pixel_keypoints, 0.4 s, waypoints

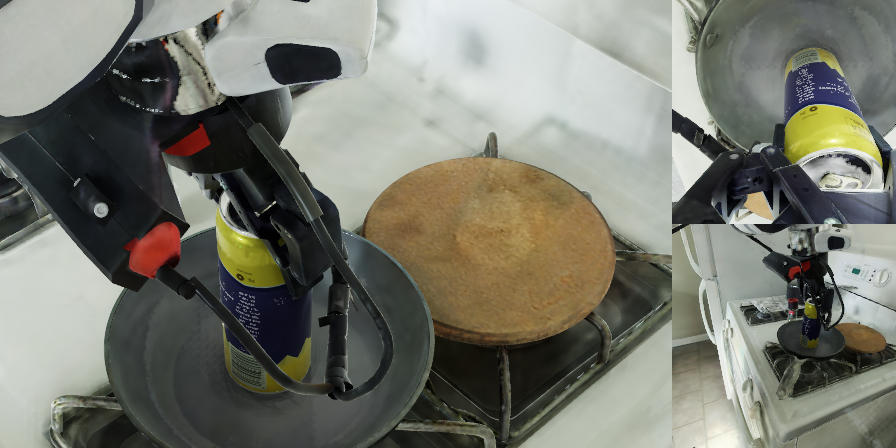R -37 14 627, 17 58 80, -64 -55 54, 58. Camera 597, 0 -72 -69

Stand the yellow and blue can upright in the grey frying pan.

R378345502456575515418522483
